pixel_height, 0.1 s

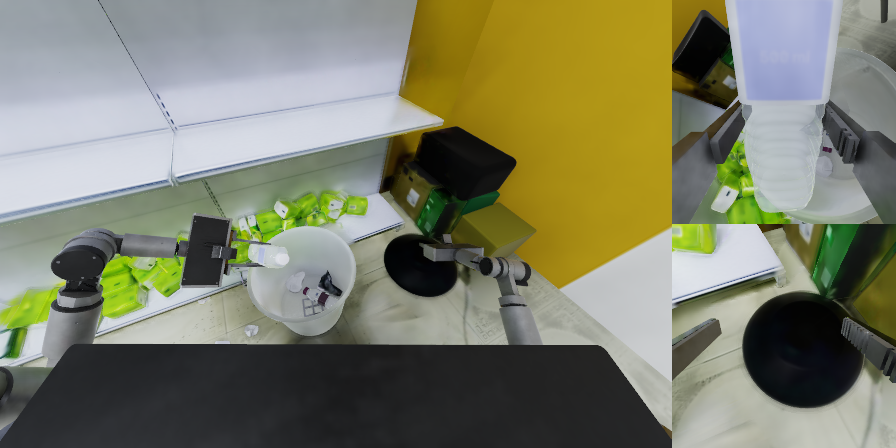R 395 697 506, -1 69 73, 100 -1 2, 92. L -191 487 319, 78 56 29, -11 57 -81, 50. Base. Camera 1023, 0 75 66, 100 0 0

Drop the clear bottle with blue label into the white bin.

R434245326 L260253547509499492525 B500500499
